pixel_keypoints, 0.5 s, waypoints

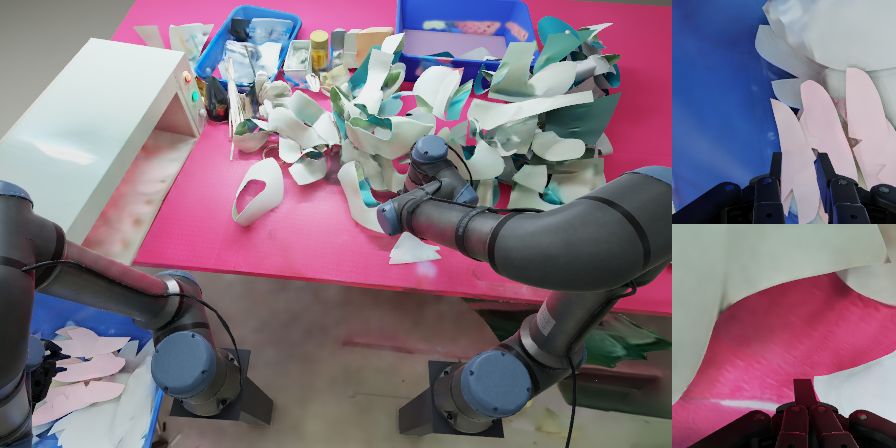R 212 -12 1145, -1 52 86, 44 77 -46, 0. L -706 358 1001, 7 20 98, -20 96 -18, 26. Camera 1012, 1 -51 -86

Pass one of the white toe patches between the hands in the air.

R585467492577496495577508490 L189719500226719501231695499
